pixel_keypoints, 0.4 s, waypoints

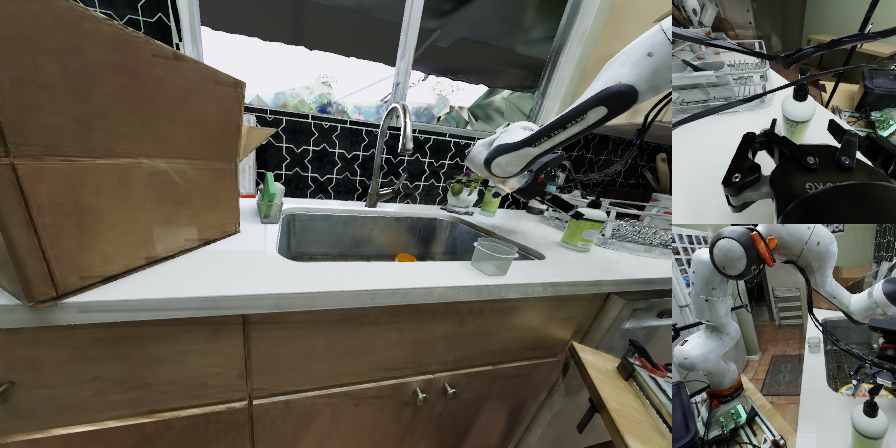R 703 -29 634, 79 60 -16, -39 27 -88, 88. Camera 213, 10 -94 -33

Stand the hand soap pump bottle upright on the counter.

R689426500717457497736464496
